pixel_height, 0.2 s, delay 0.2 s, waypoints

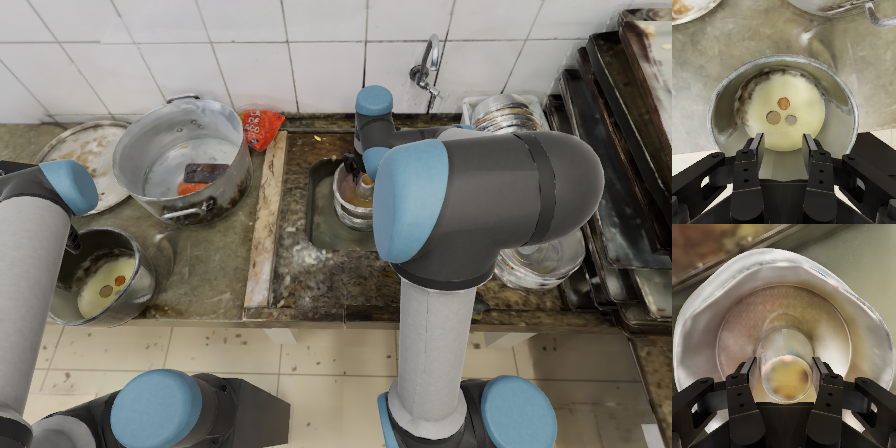R 63 846 589, -1 100 -1, 89 0 -45, 48. L -548 657 324, 0 100 1, 99 0 -17, 36. Camera 885, -2 88 48, 100 2 0

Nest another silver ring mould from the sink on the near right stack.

R374155168501501500487 L063244226499500500501
